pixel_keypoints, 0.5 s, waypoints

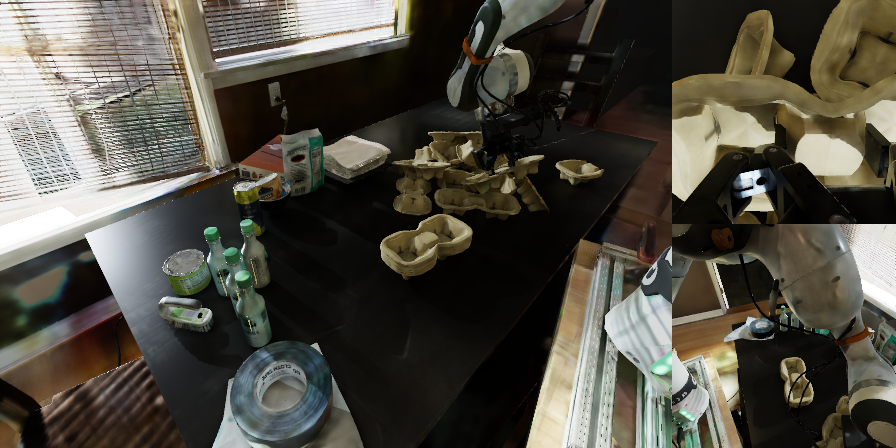R 472 -140 941, 32 87 37, -94 35 0, 57. Camera 540, -4 -81 -58

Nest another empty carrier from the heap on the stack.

R664335463677396466665403465
